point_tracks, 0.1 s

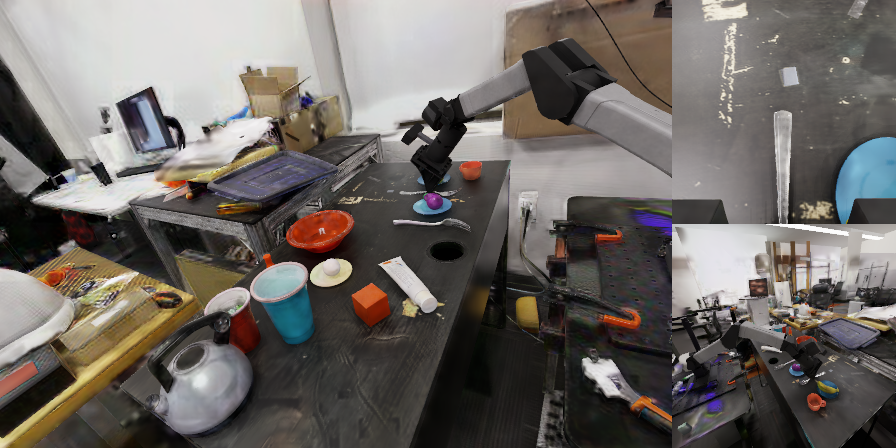R 279 -104 948, -31 62 73, 53 -52 67, 25. Camera 439, -22 -85 -47
0: (455.6, 156.7, 0.861)
1: (429.4, 191.8, 0.933)
2: (434.5, 184.9, 0.963)

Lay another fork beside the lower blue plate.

0: (456.1, 152.4, 0.853)
1: (429.4, 187.8, 0.926)
2: (434.5, 181.0, 0.955)
